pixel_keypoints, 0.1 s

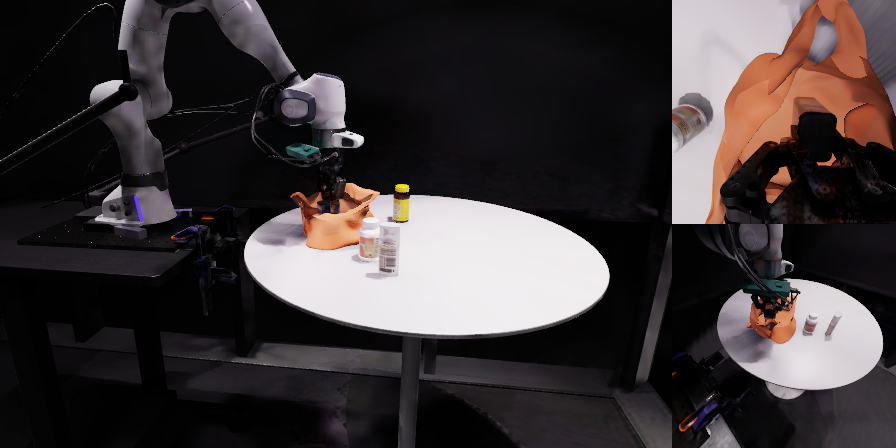R -16 -46 1239, 1 94 34, -47 -29 84, 39. Camera 446, -1 -94 -33

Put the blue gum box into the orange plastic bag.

R493410500496477511492473489
